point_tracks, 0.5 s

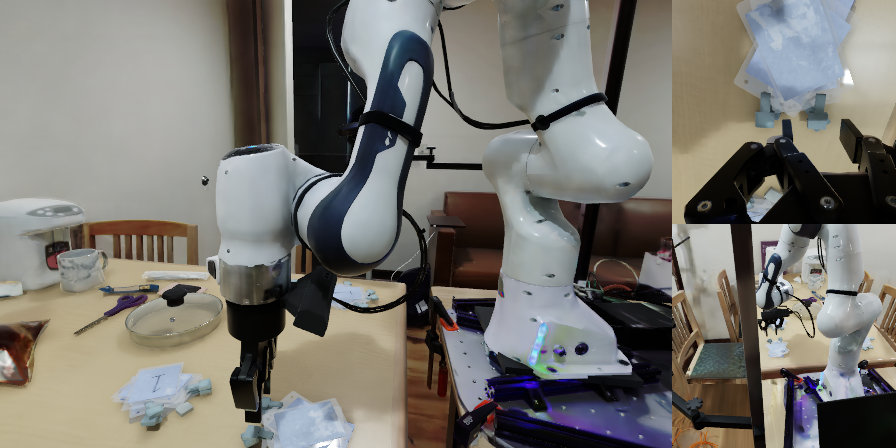R -108 247 476, -4 97 26, -5 26 -97, 47. Camera 417, 1 -97 -23
0: (257.4, 323.8, 0.445)
1: (265.0, 383.0, 0.508)
2: (251.8, 419.4, 0.444)

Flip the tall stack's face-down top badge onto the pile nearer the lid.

0: (250.8, 349.1, 0.447)
1: (257.4, 408.7, 0.503)
2: (243.4, 439.4, 0.452)
